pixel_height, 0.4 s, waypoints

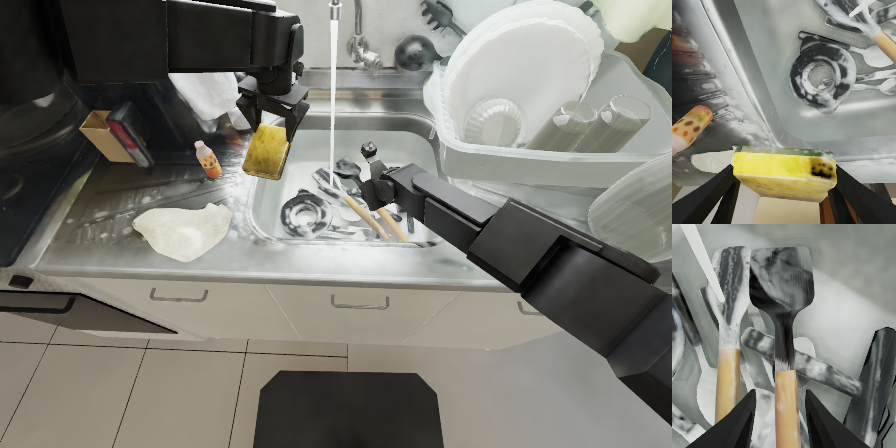R 78 598 437, -27 84 47, 87 0 50, 37. L -123 398 432, -19 97 -16, 94 13 -32, 64. Base. Camera 649, -1 86 50, 100 1 0

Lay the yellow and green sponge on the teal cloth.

R370190081500501499508 L275134252500481495495 B500500500
